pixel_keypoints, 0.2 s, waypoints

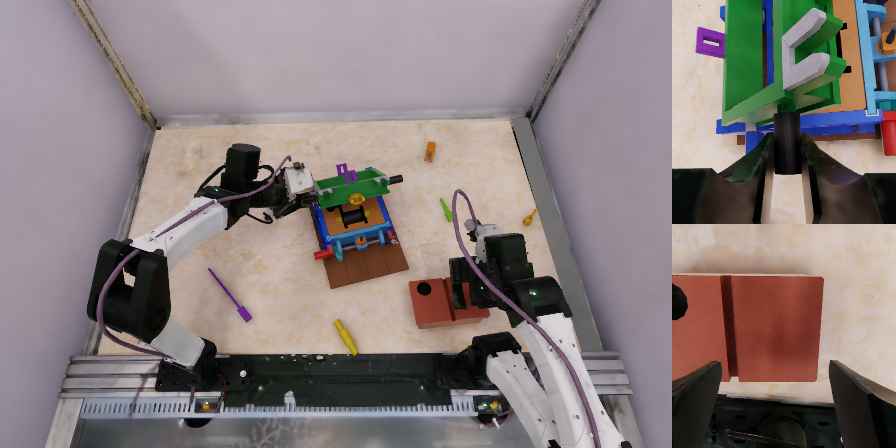R 295 145 868, -2 -1 100, 99 -11 2, 79. L -67 -57 953, 84 -6 54, 23 94 -26, 19. Camera 945, -3 -49 -87

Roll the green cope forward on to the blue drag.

R661619500614605500662597500 L426479500475477507472457497
